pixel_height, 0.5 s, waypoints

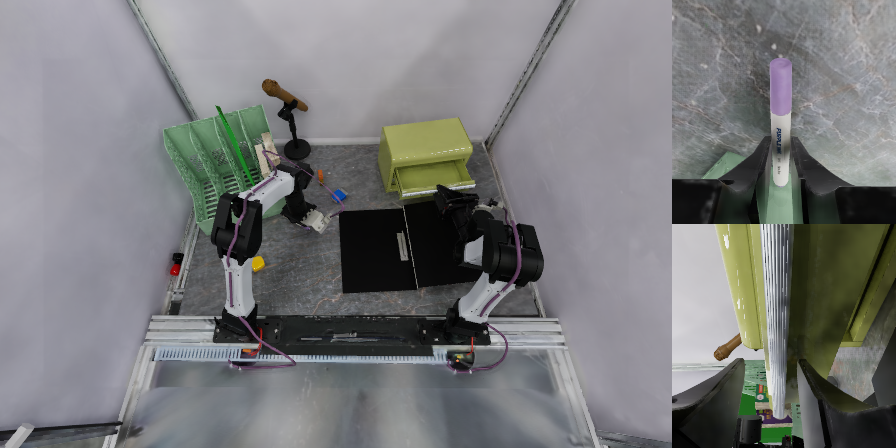R 309 812 573, -15 4 99, -1 100 -4, 40. L -173 916 535, 6 99 -8, -56 -4 -83, 12. Camera 948, -3 87 49, 100 3 0

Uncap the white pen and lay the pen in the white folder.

R440192134498500501502 L294215066503500499488
